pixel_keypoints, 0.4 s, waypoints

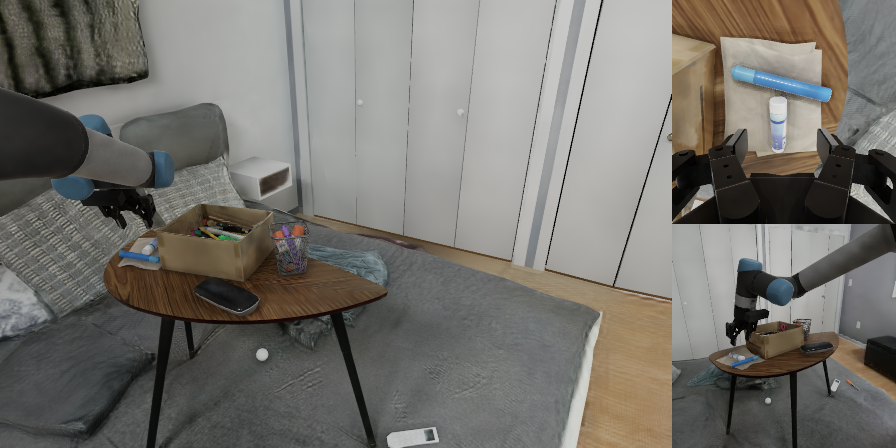R -517 -1 1161, 4 71 70, -100 -1 6, 60. Camera 566, -1 -91 -40

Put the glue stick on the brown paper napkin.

R281439492316493493282493493
